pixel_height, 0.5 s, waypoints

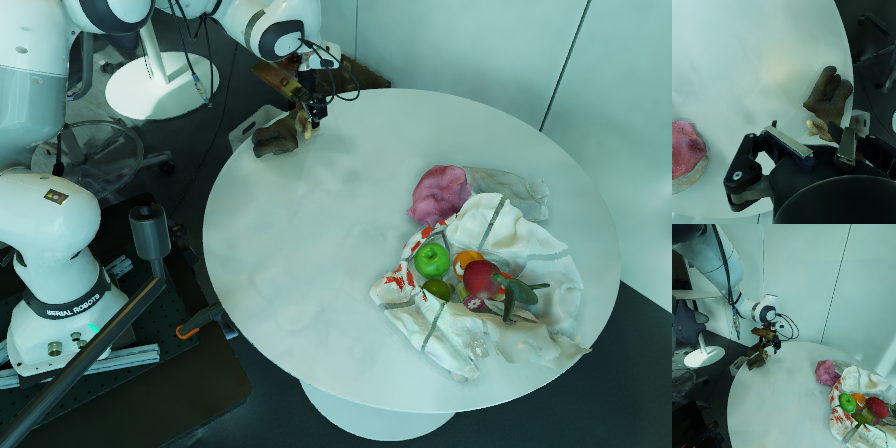R -79 864 1058, -2 100 1, -68 -2 73, 89. Camera 999, 0 77 64, 100 0 0

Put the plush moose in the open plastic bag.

R289110098499500498499
